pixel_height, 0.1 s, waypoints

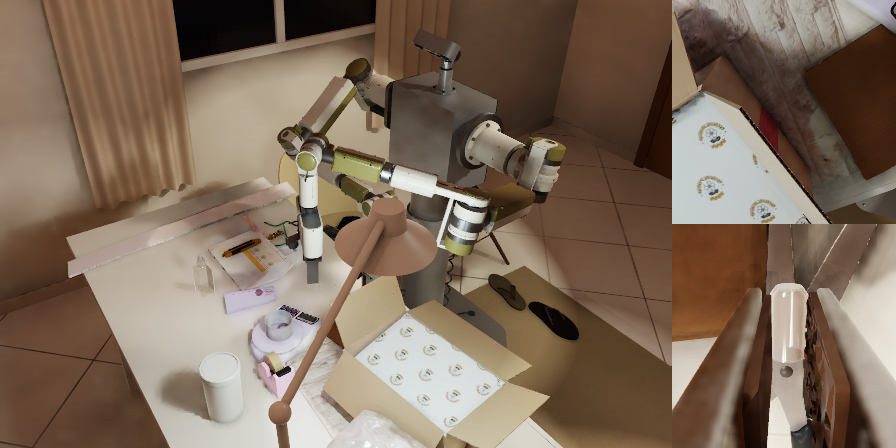R 98 1259 1482, 1 100 0, -60 1 80, 9. L -63 950 1200, 0 100 0, -16 0 99, 83. Camera 1292, 0 56 83, 100 0 0

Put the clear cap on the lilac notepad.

R367285051499500501497 L310267344500500500501
